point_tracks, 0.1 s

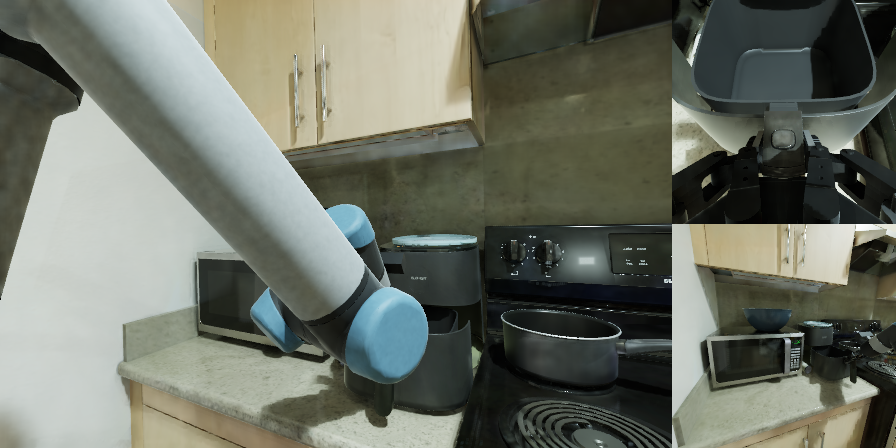R 97 216 602, 31 74 60, 90 -2 -44, 31. Camera 308, -3 -100 0
0: (372.4, 302.0, 0.530)
1: (375.3, 338.8, 0.613)
2: (401.8, 342.5, 0.590)

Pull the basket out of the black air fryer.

0: (365.1, 302.1, 0.510)
1: (377.7, 340.8, 0.587)
2: (388.4, 342.3, 0.578)
